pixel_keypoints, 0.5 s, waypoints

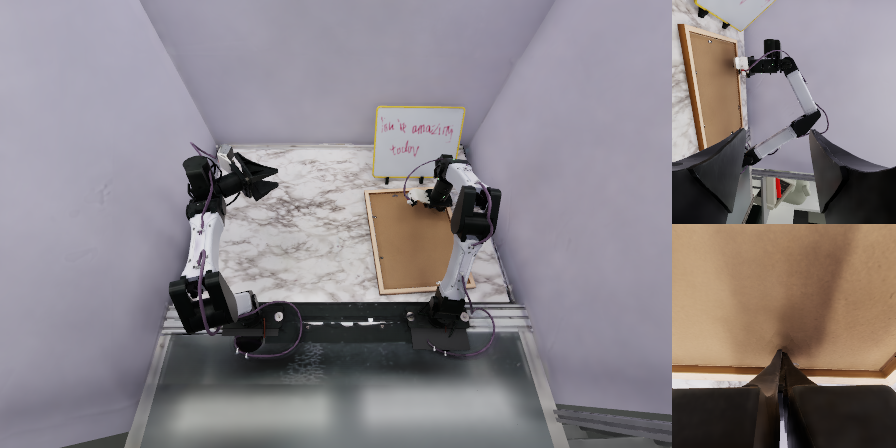R 410 -57 1111, -2 52 86, -8 -85 51, 0. L -183 -136 803, 78 -47 41, 14 -50 -85, 59. Camera 959, 1 -49 -87

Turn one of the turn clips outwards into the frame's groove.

R616449499605479502604472501 L398456500436415495438443504
